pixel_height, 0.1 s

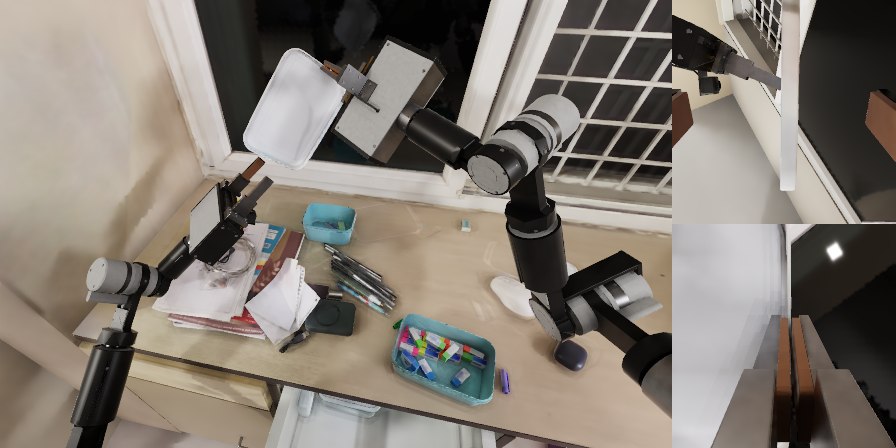R -9 168 521, -62 -10 78, 53 -79 31, 2. L -131 322 465, 71 -61 35, -34 14 93, 74. Base. Camera 629, 0 69 72, 100 0 0

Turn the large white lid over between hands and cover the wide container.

R330070461500500500498 L263172309500500500500 B500500500
